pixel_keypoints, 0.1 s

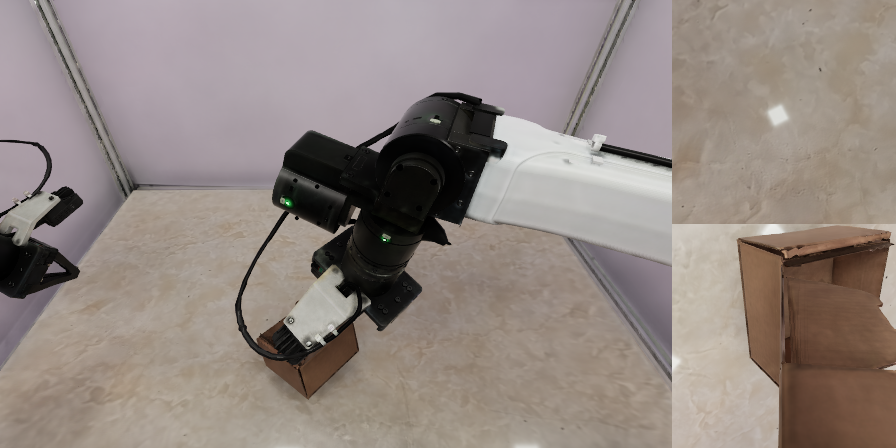R 17 100 438, -18 59 79, -68 -65 33, 1. L -388 70 525, 24 29 92, 91 27 -33, 0. Camera 580, 0 -76 -65

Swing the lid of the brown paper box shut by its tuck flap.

R553543476529638473523620477 L142545505239575504230568504
